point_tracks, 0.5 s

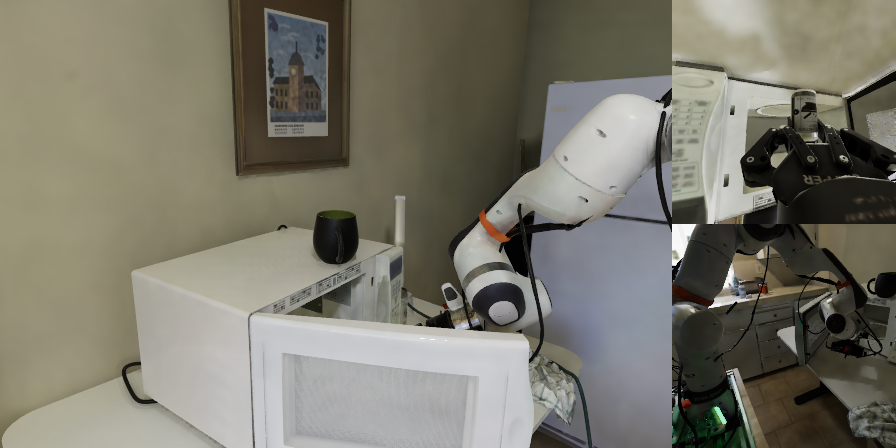R 103 284 897, -84 45 32, -26 20 -95, 43. Camera 602, 1 -98 -22
0: (435.5, 336.5, 0.859)
1: (386.4, 349.6, 0.927)
2: (382.1, 364.2, 0.867)

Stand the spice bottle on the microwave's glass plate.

0: (434.1, 332.0, 0.860)
1: (383.5, 347.8, 0.912)
2: (381.7, 353.2, 0.890)
